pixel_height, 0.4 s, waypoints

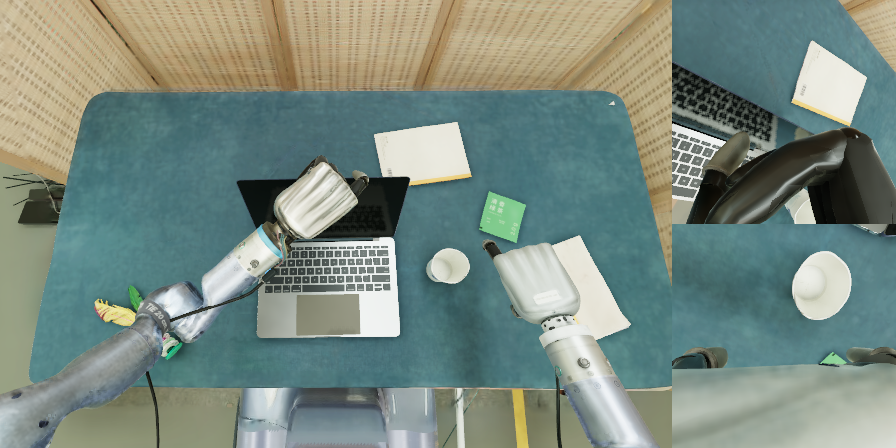R 283 560 47, -1 100 5, -34 -5 94, 95, tips -15 73 133, -26 160 142, -33 74 91, -46 78 77, -59 77 63. L -1 510 195, 32 86 41, 75 -49 44, 59, tips 7 95 118, 20 145 134, 34 86 85, 42 90 62, 55 91 47. Camera 721, -1 97 25, 100 1 0

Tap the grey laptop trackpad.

R503277161500500500501t500500500i500500500 L336239184487499503497t500500500i500501500
